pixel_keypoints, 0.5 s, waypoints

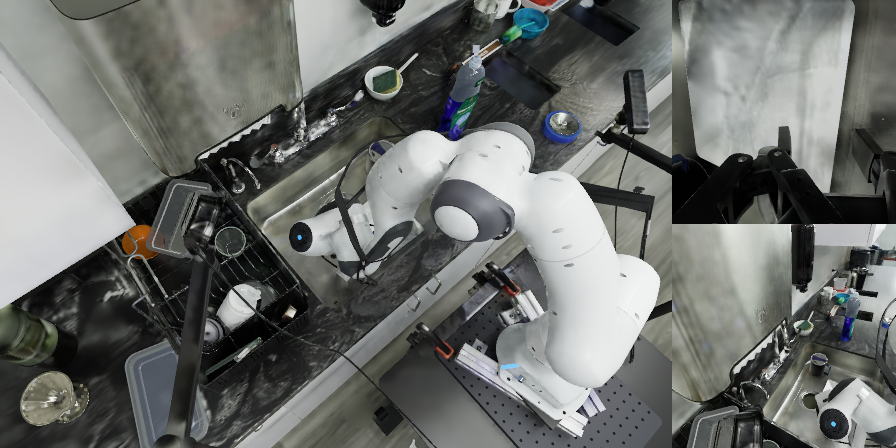R 68 42 1288, 44 3 90, -63 72 28, 47. Camera 1204, 0 -45 -89

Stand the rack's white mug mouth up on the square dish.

R512470347528478378508515351
